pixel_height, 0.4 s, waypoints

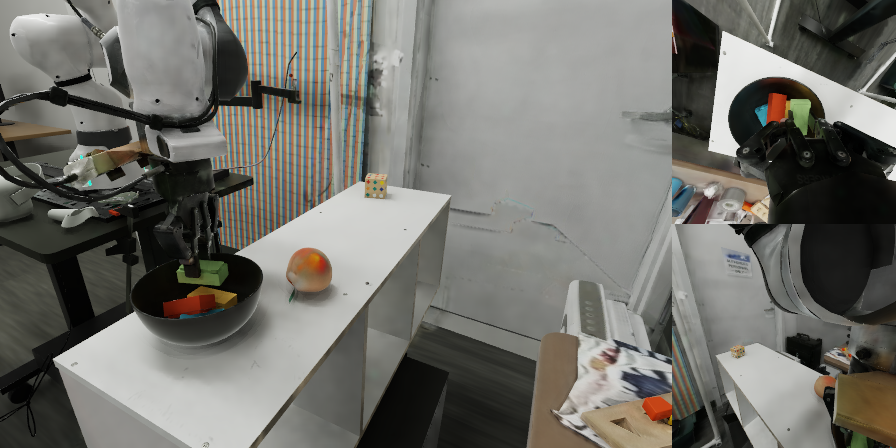R -203 266 480, -1 100 2, 13 -1 99, 31. Camera 339, 0 39 92, 100 -1 0

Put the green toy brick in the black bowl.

R201273060499502499469
